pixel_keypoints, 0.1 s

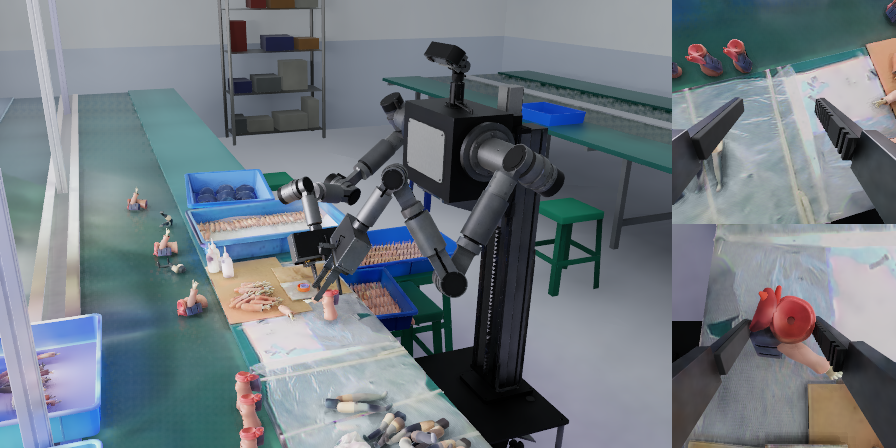R -16 185 1795, 22 95 -21, -92 14 -36, 50. L -42 150 1511, -54 80 25, -9 -35 93, 60. Camera 869, 0 -94 -34

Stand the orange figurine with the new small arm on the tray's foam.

R484511500496573494486575504 L510535500481585502483610498
